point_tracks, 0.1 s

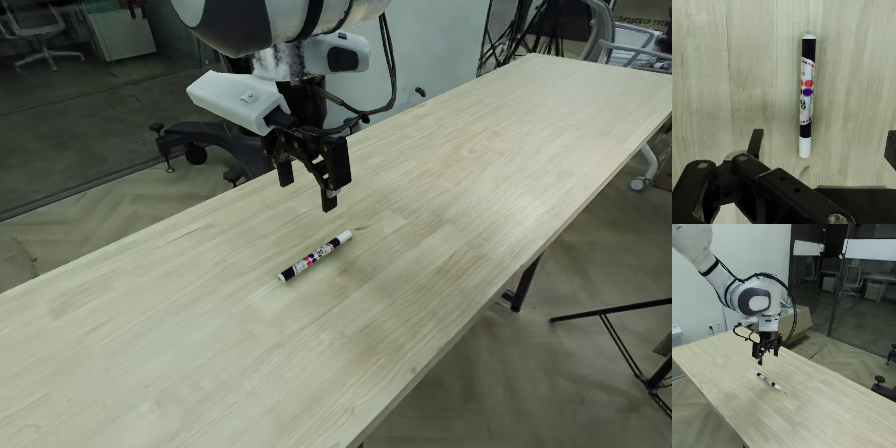R -39 -37 522, 6 79 61, -69 -41 59, 88. Camera 409, -4 -78 -62
0: (297.2, 113.3, 0.448)
1: (334.5, 212.3, 0.490)
2: (283.9, 183.5, 0.554)

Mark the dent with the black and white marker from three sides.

0: (298.9, 110.8, 0.444)
1: (336.0, 211.1, 0.486)
2: (284.5, 181.8, 0.549)
